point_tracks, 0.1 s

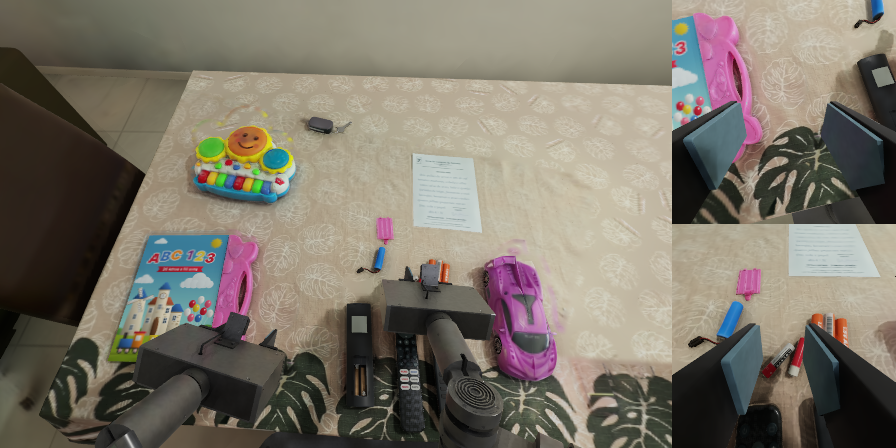R 155 101 575, 6 -27 96, 100 8 -4, 30. L -135 177 484, 14 0 99, 96 23 -14, 59. Camera 608, 0 -48 -88
0: (433.5, 312.0, 0.460)
1: (404.4, 276.1, 0.576)
2: (431.1, 278.4, 0.575)
10: (209.4, 371.5, 0.366)
11: (274.5, 342.1, 0.479)
12: (228.6, 328.1, 0.490)

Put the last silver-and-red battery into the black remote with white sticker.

0: (428.3, 310.3, 0.471)
1: (400.7, 274.8, 0.587)
2: (427.5, 277.1, 0.584)
10: (198.8, 369.8, 0.365)
11: (266.0, 340.7, 0.478)
12: (221.5, 326.9, 0.489)
